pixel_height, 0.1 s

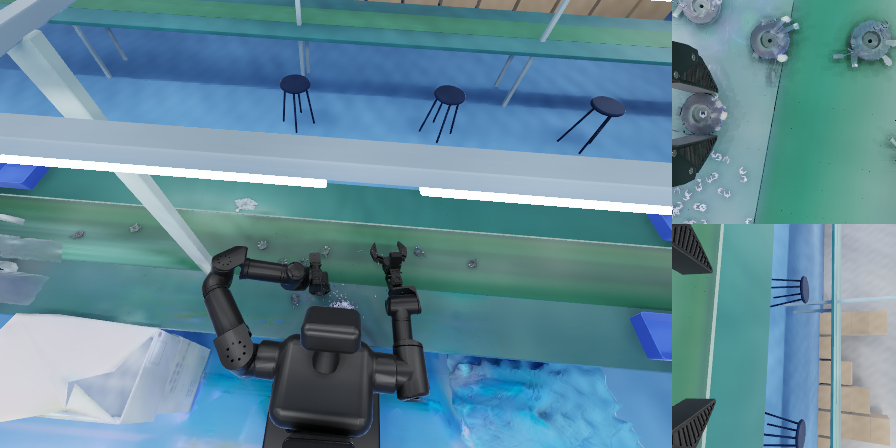R 270 1186 649, -7 27 96, 100 -1 7, 108. L -41 1301 437, 0 100 0, 100 0 9, 41. Camera 1339, 2 85 53, 100 -3 0

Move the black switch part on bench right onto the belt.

R386241152500500500500 L324284043501495500490
